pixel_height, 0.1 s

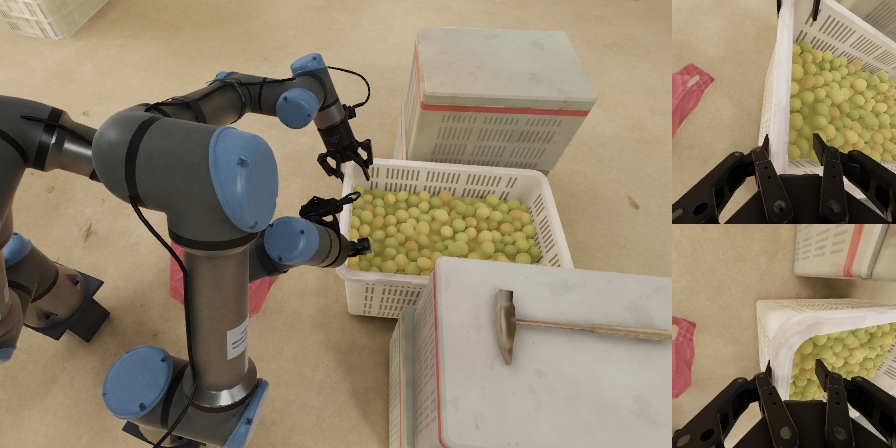R 54 788 692, 38 88 -30, 92 -39 0, 57. L 35 786 470, 35 83 42, 92 -38 -1, 57. Camera 1073, 0 82 57, 100 0 0

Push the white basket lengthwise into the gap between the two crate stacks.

R360179290500500498499 L353252295500500498499
